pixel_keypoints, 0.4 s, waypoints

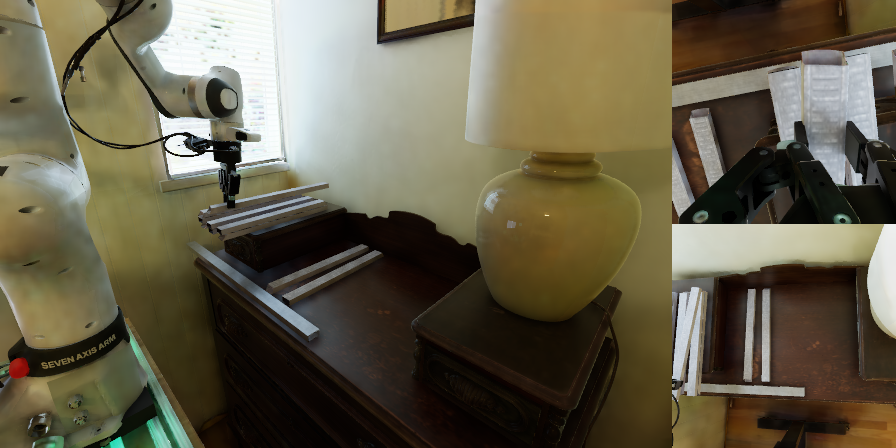R -300 -59 927, -6 96 26, -54 -25 80, 33. Camera 463, -1 -94 -35

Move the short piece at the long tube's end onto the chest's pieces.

R394419556395481567392479536
